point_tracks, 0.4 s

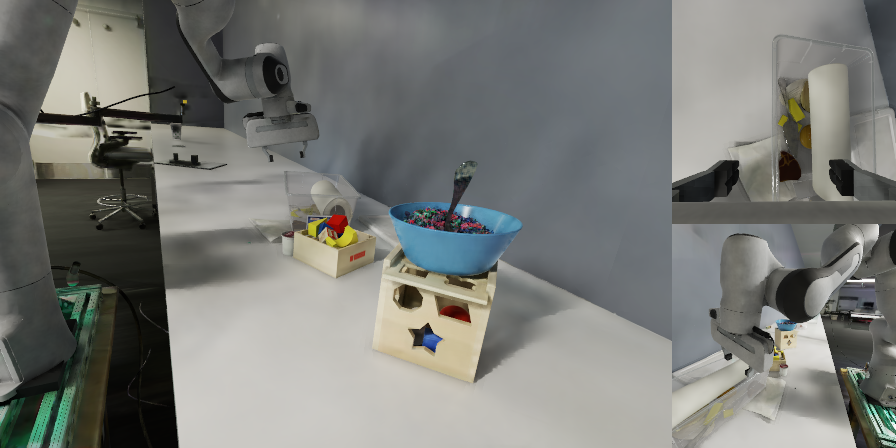R -142 -195 1034, 11 94 33, 98 -15 10, 77. Camera 331, 8 -95 -30
0: (279.7, 112.3, 0.994)
1: (269.5, 158.1, 1.029)
2: (303.4, 153.6, 1.039)

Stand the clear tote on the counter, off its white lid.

0: (279.3, 111.7, 0.994)
1: (269.1, 157.6, 1.029)
2: (303.0, 153.0, 1.039)
